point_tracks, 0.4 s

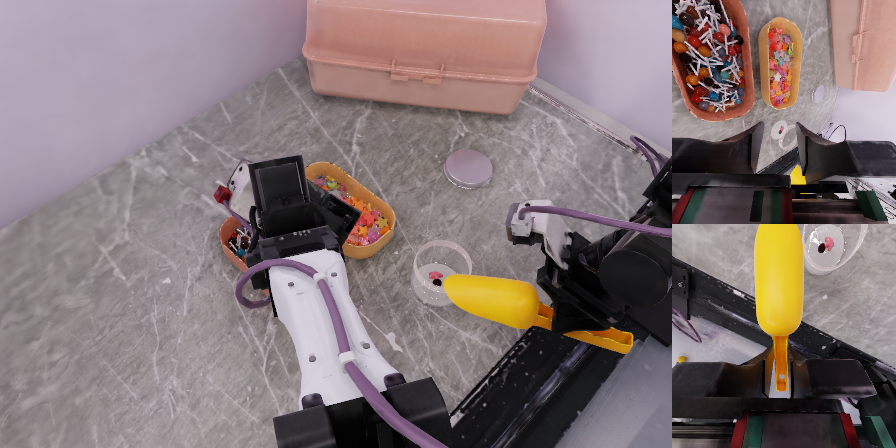R 274 113 674, -46 46 76, 36 -68 64, 22. L -2 10 742, 8 -20 98, 52 -83 -21, 53. Camera 742, 0 -58 -81
0: (644.5, 278.0, 0.583)
1: (556.5, 329.5, 0.660)
2: (559.9, 302.7, 0.687)
10: (325.1, 253.2, 0.624)
11: (348.3, 208.8, 0.734)
12: (320.4, 253.3, 0.749)

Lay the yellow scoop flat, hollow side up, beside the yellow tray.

0: (588.2, 209.3, 0.632)
1: (505.1, 269.3, 0.683)
2: (506.4, 262.7, 0.700)
10: (328.0, 296.6, 0.627)
11: (364.5, 216.9, 0.699)
12: (348.7, 257.5, 0.744)
